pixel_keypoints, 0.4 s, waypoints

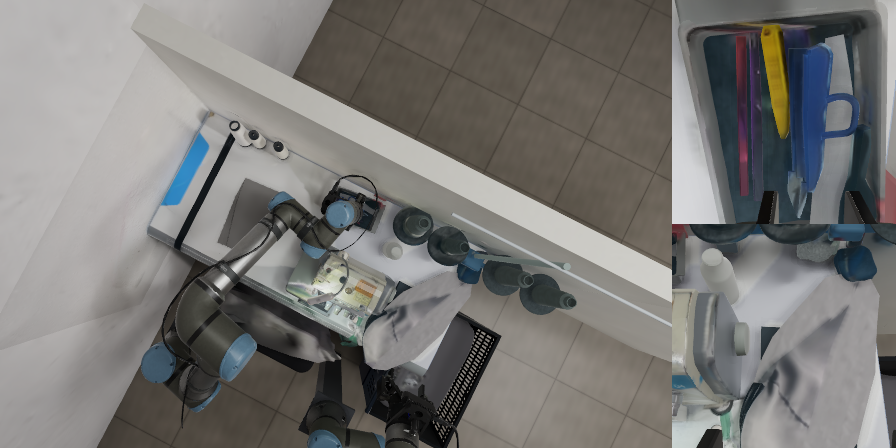R 192 420 1024, 23 -38 90, 88 47 -3, 88. L 78 -47 1359, 21 -8 97, 43 -89 -17, 38. Camera 1615, 0 -4 -100

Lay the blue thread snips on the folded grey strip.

L518482540527466534520490537
